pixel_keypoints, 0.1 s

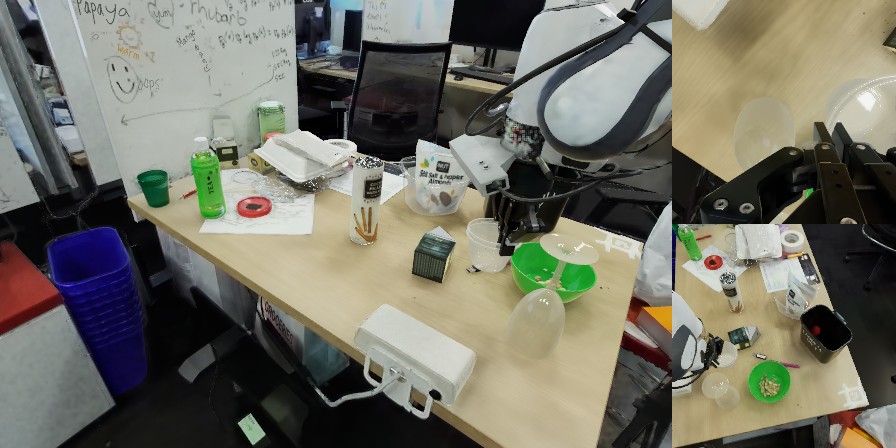R 278 37 624, 3 82 57, -5 -56 82, 8. Camera 527, 2 -85 -53

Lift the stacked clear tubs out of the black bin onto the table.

R676444455656547470653535460
